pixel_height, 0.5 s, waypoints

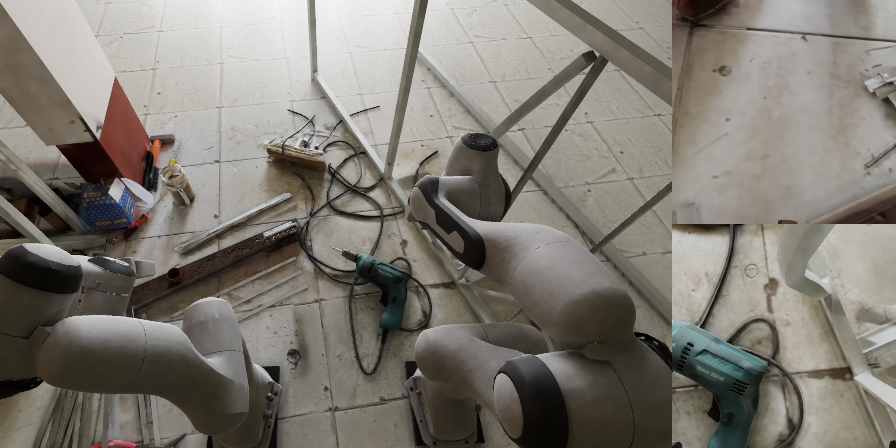R 272 814 519, -2 100 -3, 100 2 3, 78. L -595 1045 486, 9 91 41, 98 -15 13, 6. Camera 1127, 1 84 54, 100 -1 0

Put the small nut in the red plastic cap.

L158267108459467503494
